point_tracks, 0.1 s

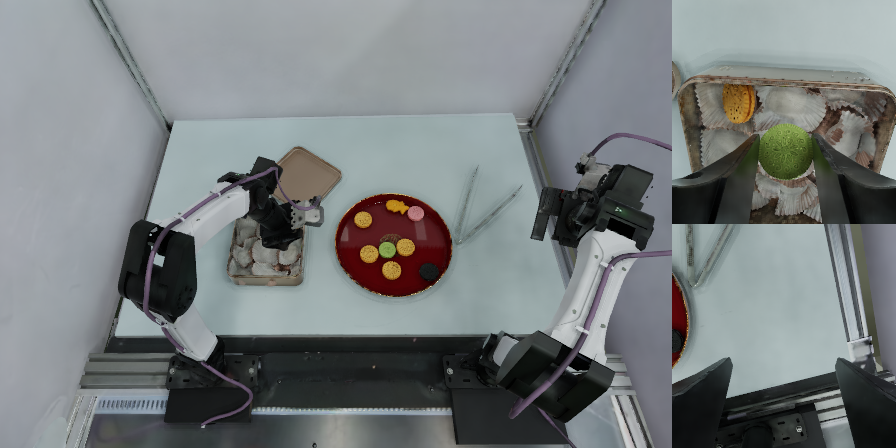R 450 24 825, 18 -6 98, 96 21 -16, 85. L -124 36 1006, 46 41 78, 4 87 -48, 42. Camera 967, -3 -51 -86
0: (583.4, 242.1, 0.707)
1: (531.7, 230.6, 0.834)
2: (586.4, 241.8, 0.816)
10: (255.5, 217.8, 0.912)
11: (285.3, 249.8, 0.991)
12: (285.8, 227.4, 1.021)

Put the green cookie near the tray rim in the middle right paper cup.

0: (583.4, 242.2, 0.707)
1: (531.6, 230.6, 0.834)
2: (586.3, 241.8, 0.816)
10: (262.1, 221.6, 0.934)
11: (291.5, 251.9, 1.012)
12: (292.4, 233.8, 1.038)
